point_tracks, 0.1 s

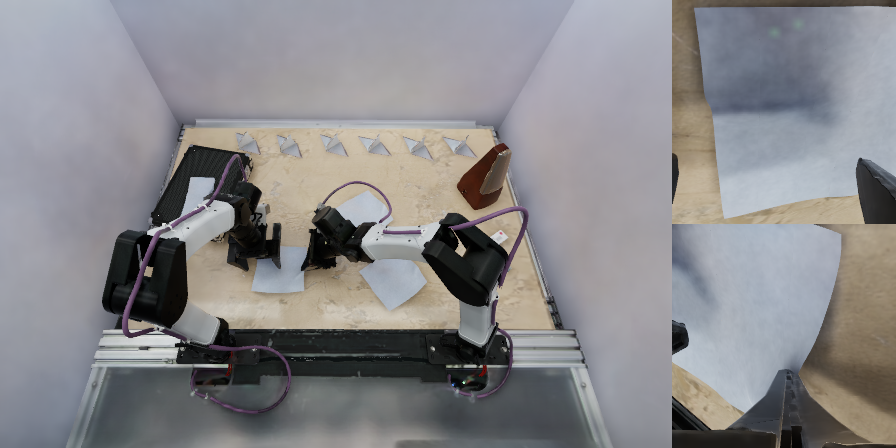R -86 115 881, -63 22 75, 78 22 59, 0. L -204 110 875, 14 47 87, 99 -10 -11, 86. Camera 856, 0 -48 -88
0: (331.8, 259.7, 0.791)
1: (301.8, 265.3, 0.875)
2: (307.9, 266.3, 0.887)
10: (244.1, 246.0, 0.770)
11: (280.3, 262.5, 0.869)
12: (242.7, 265.8, 0.881)

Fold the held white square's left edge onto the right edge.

0: (332.4, 260.1, 0.806)
1: (302.4, 265.3, 0.889)
2: (308.3, 266.4, 0.901)
10: (248.0, 245.0, 0.786)
11: (282.7, 260.6, 0.886)
12: (245.5, 263.3, 0.897)
